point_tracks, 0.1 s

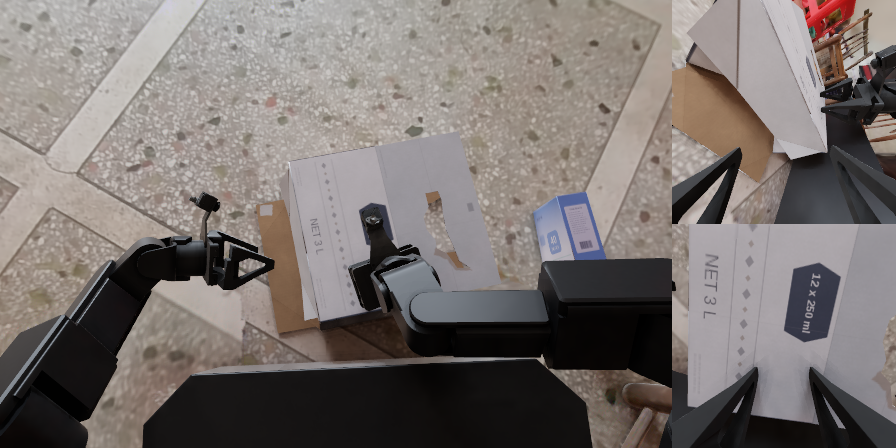R 68 76 786, -14 -3 99, 94 -33 12, 57. L -129 56 812, 91 2 41, 40 16 -90, 98. Camera 950, 4 -24 -97
0: (397.7, 282.0, 0.668)
1: (356.0, 279.0, 0.782)
2: (399.9, 262.8, 0.791)
10: (184.0, 258.3, 0.763)
11: (268.4, 265.8, 0.759)
12: (250.0, 250.0, 0.865)

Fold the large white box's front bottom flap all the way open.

0: (396.6, 285.5, 0.670)
1: (355.9, 283.1, 0.784)
2: (399.6, 267.1, 0.793)
10: (186.0, 255.2, 0.769)
11: (270.2, 255.9, 0.765)
12: (250.6, 251.2, 0.874)
